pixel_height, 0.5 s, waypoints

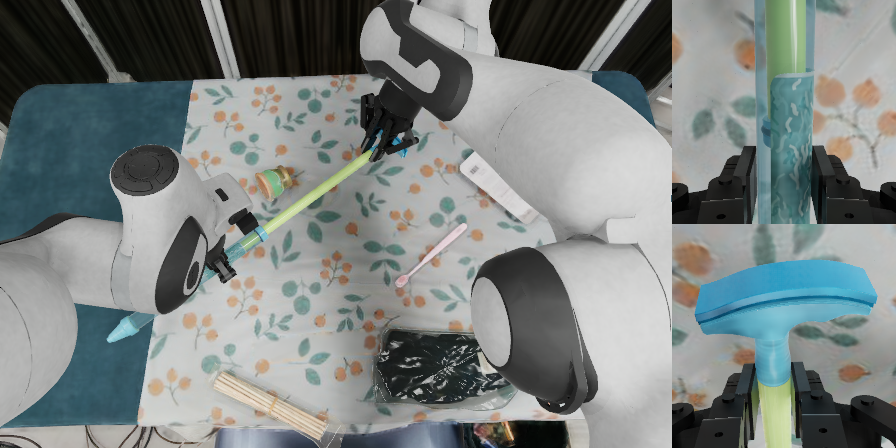R 68 765 449, -34 90 -28, 63 -1 -78, 17. L -199 768 234, 0 100 0, 62 0 -78, 25. Camera 863, 0 93 37, 100 0 0

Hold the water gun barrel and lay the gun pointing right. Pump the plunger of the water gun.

R339173099500500500483 L218261095500500500475
